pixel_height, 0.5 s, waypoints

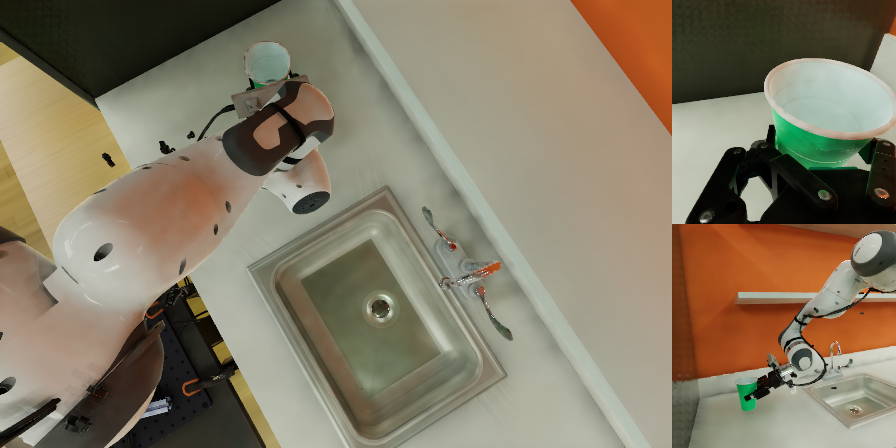R -139 767 427, -29 38 88, 95 0 32, 77. Camera 965, 0 99 14, 100 0 0

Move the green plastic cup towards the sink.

R296160208499489501501
